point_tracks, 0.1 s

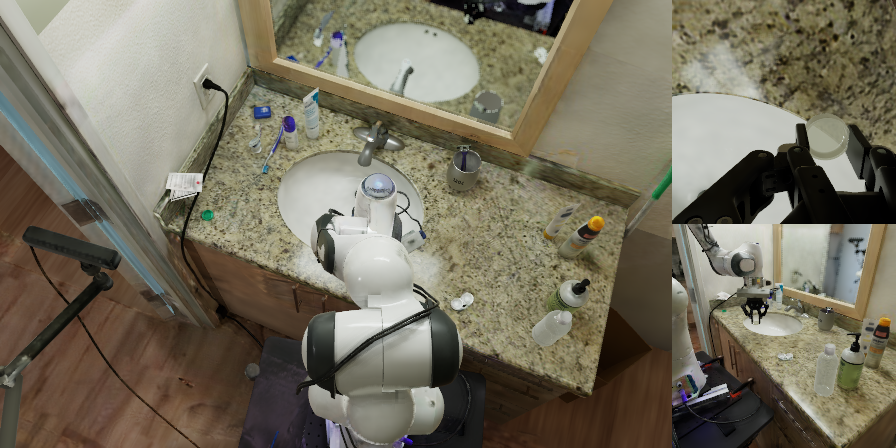R 82 80 1415, -1 45 89, -83 49 -25, 33. Camera 1371, 0 -45 -89
0: (371.0, 234.8, 1.308)
1: (376.5, 250.0, 1.421)
2: (359.5, 260.4, 1.408)

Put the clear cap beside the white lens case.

0: (398.1, 242.9, 1.298)
1: (396.6, 261.0, 1.407)
2: (389.8, 264.4, 1.403)
